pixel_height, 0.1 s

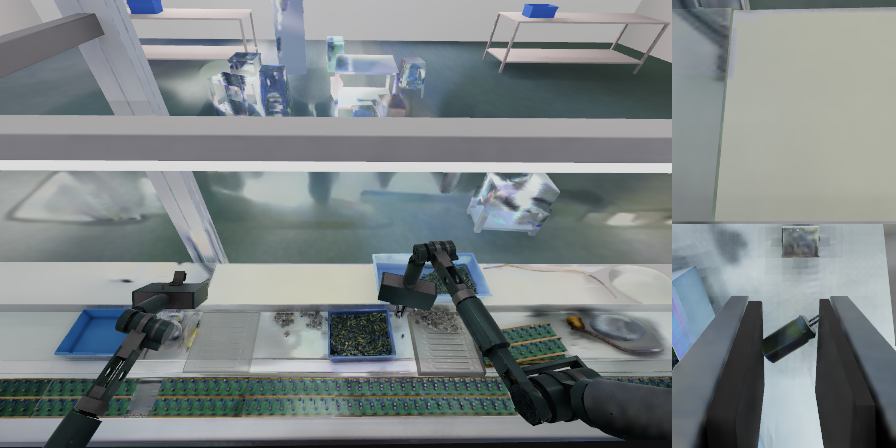R 205 827 456, -1 100 1, 97 1 -23, 12. L -424 741 495, -3 66 75, 100 3 1, 80. Base. Camera 893, 1 70 71, 100 -1 0

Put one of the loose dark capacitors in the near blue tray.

R399312065500500500488 B500500500
